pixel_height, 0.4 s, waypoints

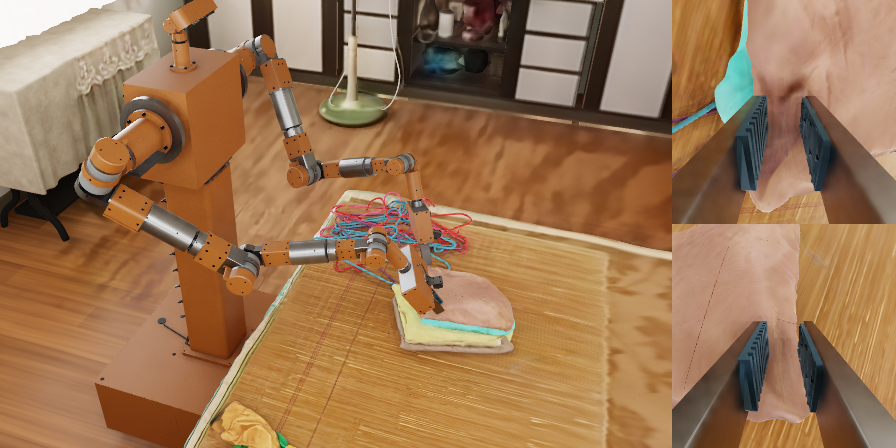R 259 1184 1363, 57 82 9, 3 9 -100, 19. L 257 1206 1584, 19 92 -34, 2 -35 -94, 20. Camera 1350, 0 56 83, 100 0 0

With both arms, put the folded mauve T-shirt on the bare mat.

R438305168500500499481 L427259143500500500480
